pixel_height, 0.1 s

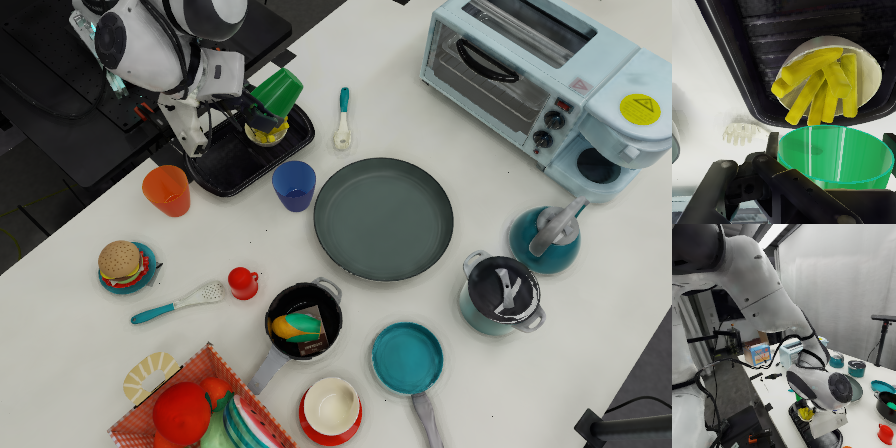R -126 772 635, 50 80 33, -55 0 84, 78. Camera 857, 0 89 45, 100 0 0

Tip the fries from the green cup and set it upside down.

R268111081500500501460
